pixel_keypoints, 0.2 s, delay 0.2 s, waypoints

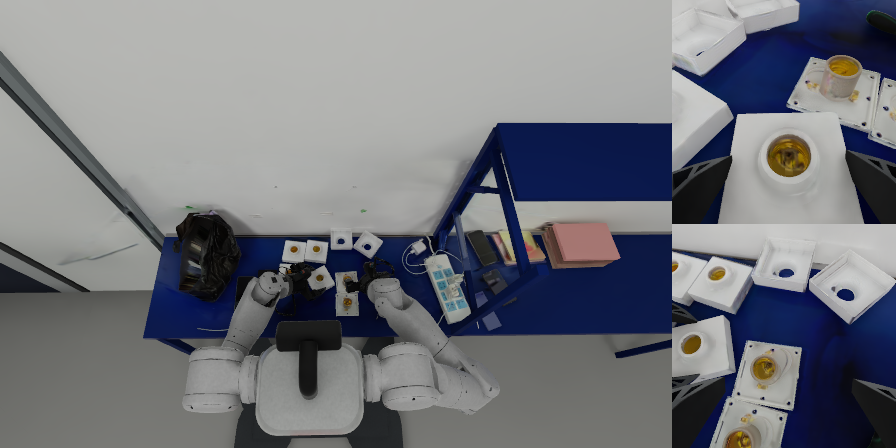R 91 196 1332, -24 -9 97, 96 -18 22, 89. L -68 210 1427, 64 -1 77, 49 78 -39, 90. Camera 1395, 2 -46 -89

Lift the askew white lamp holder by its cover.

R537596500 L461590506490601505476566505
